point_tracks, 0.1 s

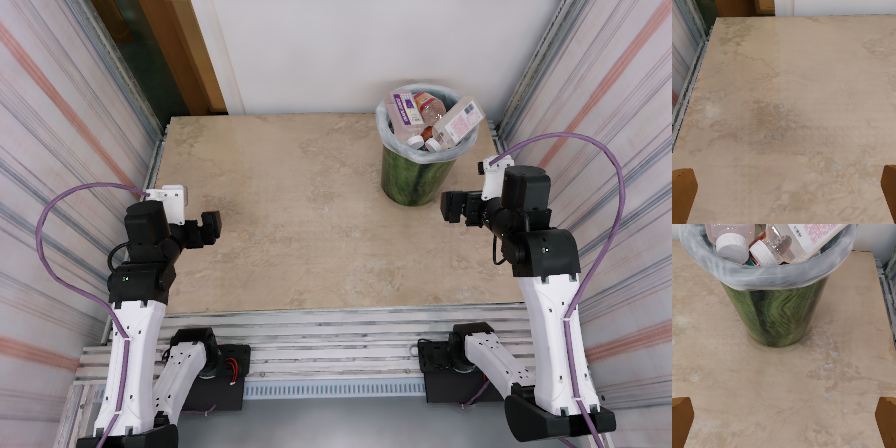R 278 -57 760, -7 -40 92, 100 -7 4, 92. L -321 -16 817, -5 -44 90, 100 -5 3, 92. Camera 969, 0 -49 -87
0: (501.8, 218.5, 0.650)
1: (446.5, 197.7, 0.758)
2: (501.1, 193.8, 0.762)
10: (168.7, 243.8, 0.710)
11: (214.1, 215.6, 0.819)
12: (161.9, 217.9, 0.815)

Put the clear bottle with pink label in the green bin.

0: (502.5, 218.4, 0.648)
1: (446.6, 196.2, 0.754)
2: (501.5, 191.9, 0.759)
10: (168.7, 243.7, 0.710)
11: (214.2, 215.5, 0.819)
12: (161.8, 217.8, 0.815)
